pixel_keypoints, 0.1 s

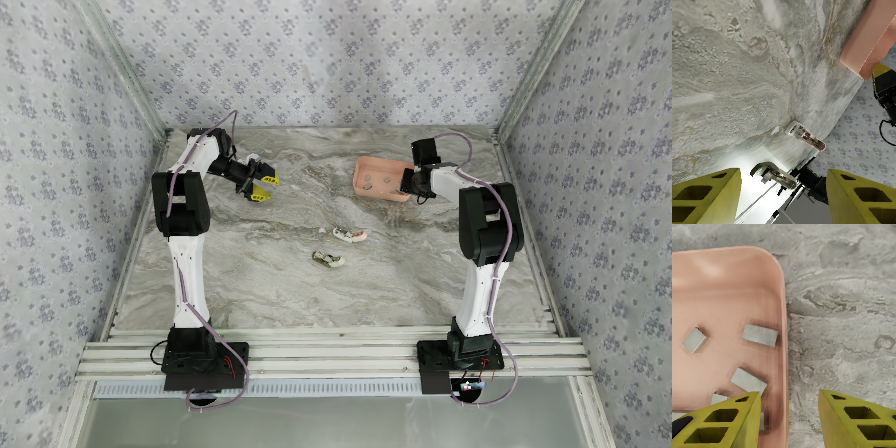R 232 -112 1107, 0 0 100, 97 23 0, 31. L -184 -101 1055, 82 37 45, 56 -68 -47, 45. Camera 948, 0 -50 -86

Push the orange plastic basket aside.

R585440511569442510582447510 L397420500442435500431459500
